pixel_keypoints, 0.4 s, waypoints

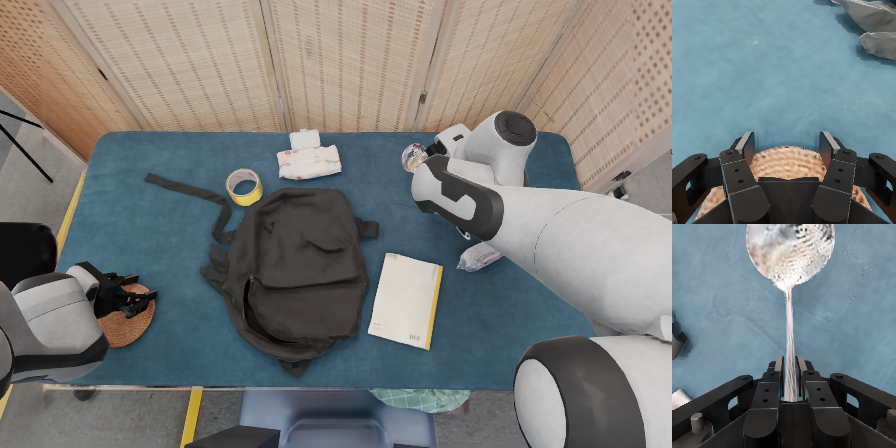R 252 -78 881, -8 22 97, 87 -45 18, 11. L -475 154 886, 32 -9 94, 82 52 -23, 58. Camera 888, -1 -41 -91

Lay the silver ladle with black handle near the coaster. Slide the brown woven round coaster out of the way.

R624429502600458503607452500 L248643480308631481286604483
